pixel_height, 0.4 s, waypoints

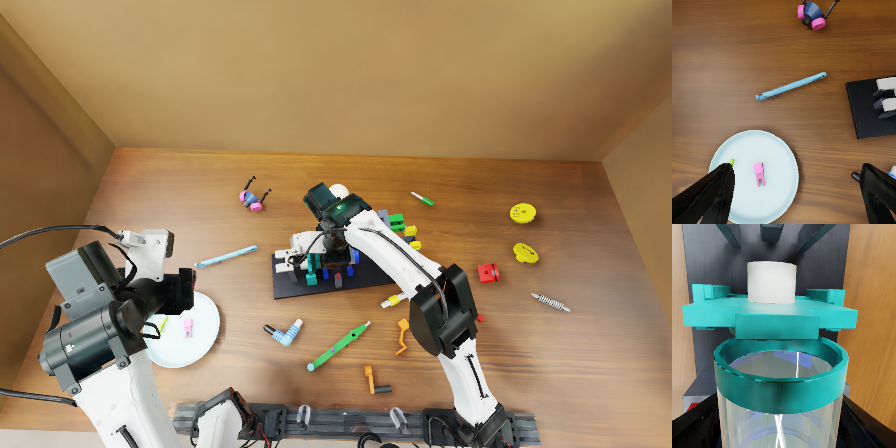R -20 800 357, -18 98 8, -14 -10 98, 58. L -292 583 219, -4 77 63, 100 4 1, 70. Camera 895, 0 87 49, 100 0 0

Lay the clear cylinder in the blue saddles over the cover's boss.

R330260075497500494489 L172276312500500500501
